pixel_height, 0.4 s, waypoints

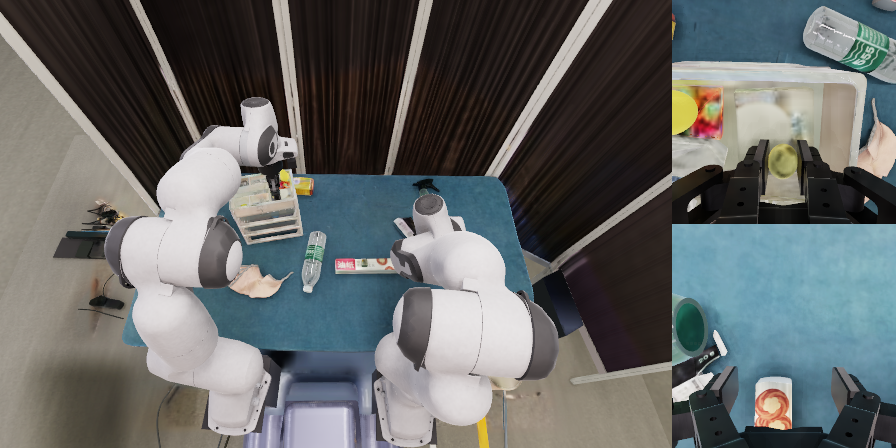R 320 1048 466, 29 96 1, 2 1 -100, 64. L -193 961 648, 4 98 -18, 19 -19 -96, 19. Camera 1187, 0 87 48, 100 0 0

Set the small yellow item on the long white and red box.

R436255138500500500501 L276183295500501500481
